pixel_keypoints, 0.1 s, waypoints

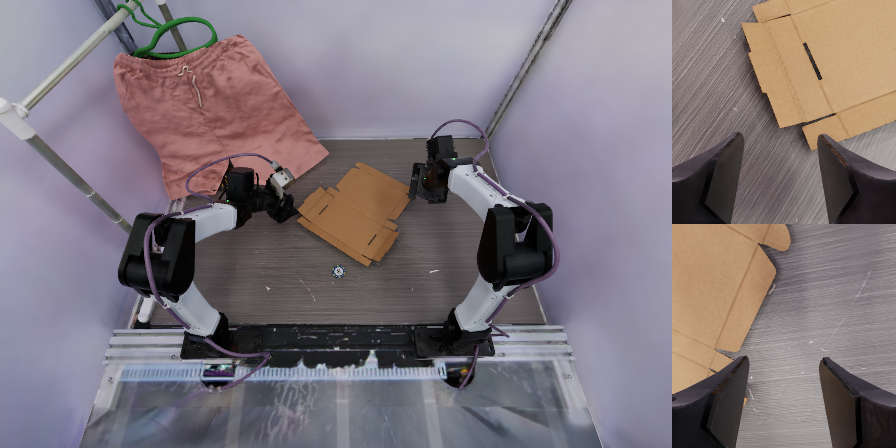R 262 -81 916, 1 2 100, 99 15 -2, 50. L -139 -63 926, 71 -19 68, 56 74 -38, 56. Camera 855, -1 -49 -87

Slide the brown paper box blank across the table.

R596451498572455498595460499 L438458516476483498474456501
